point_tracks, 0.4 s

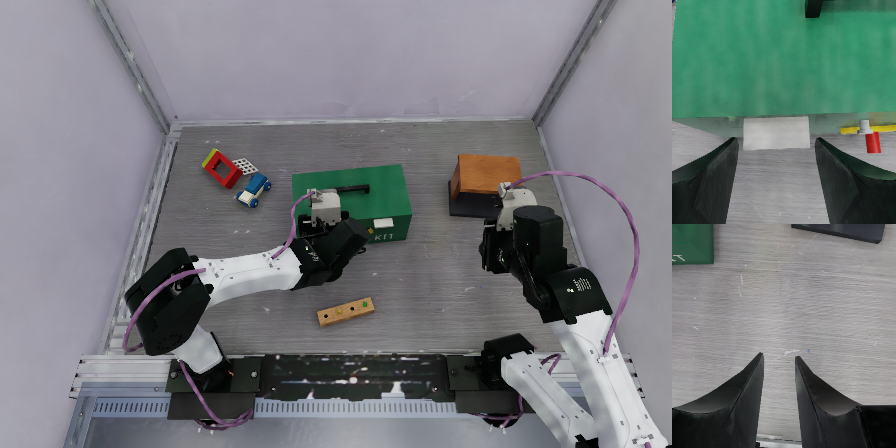R 307 48 819, -6 -34 94, 99 -10 3, 23. L -27 22 953, -7 -50 86, 100 -8 3, 56. Camera 955, -2 -50 -87
0: (516.6, 274.9, 0.706)
1: (477.8, 248.7, 0.818)
2: (498.9, 246.5, 0.819)
10: (327.0, 263.3, 0.849)
11: (340.7, 232.1, 0.954)
12: (308.1, 234.8, 0.951)

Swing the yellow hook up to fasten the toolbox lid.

0: (493.0, 269.7, 0.739)
1: (458.8, 238.8, 0.844)
2: (478.8, 238.3, 0.847)
10: (323.6, 271.7, 0.820)
11: (338.0, 238.7, 0.925)
12: (304.6, 241.4, 0.923)
